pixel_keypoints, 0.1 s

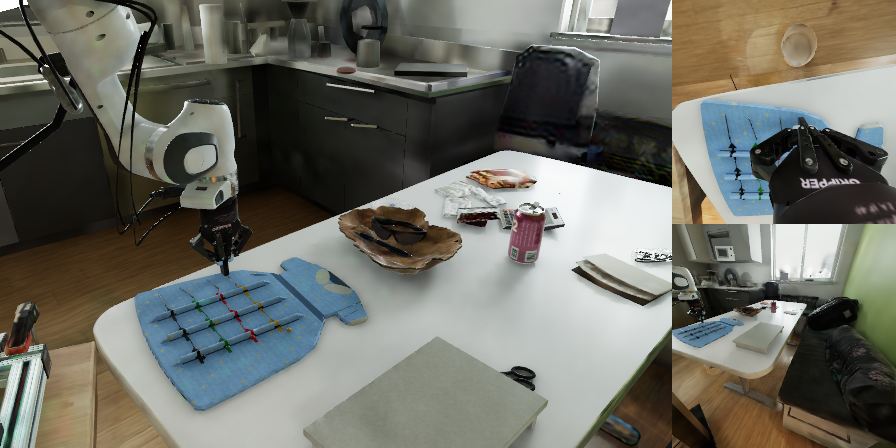R -230 93 1063, 0 90 44, 83 -24 50, 0. Camera 572, 0 -90 -44

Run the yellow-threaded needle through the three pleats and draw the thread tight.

R383486512385565512391563509
